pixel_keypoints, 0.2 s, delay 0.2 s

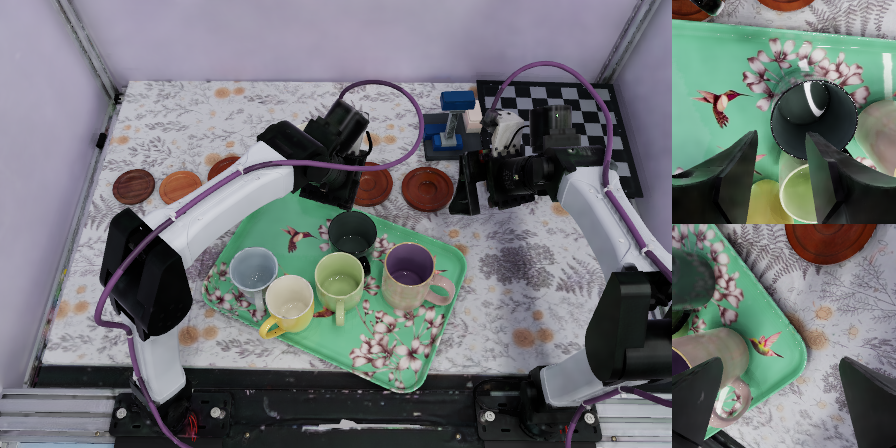R 241 -40 937, -48 1 88, 86 -18 47, 89. L 1 -46 936, 23 4 97, 93 28 -23, 35. Camera 948, -2 -51 -86

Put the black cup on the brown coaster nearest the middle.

R690461500613473500658459500 L483467524514484522482470521
